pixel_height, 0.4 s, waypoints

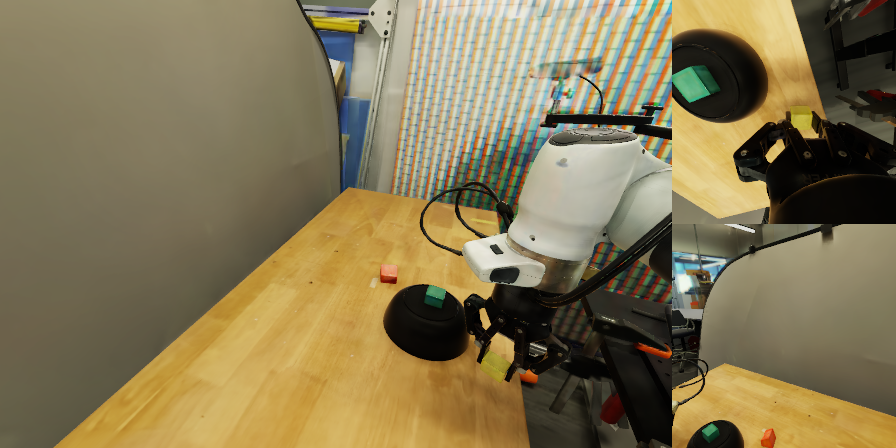R 258 395 320, -2 100 0, 68 1 -73, 34. Camera 463, 1 45 89, 100 -3 0

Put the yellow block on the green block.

R509358082500498498466
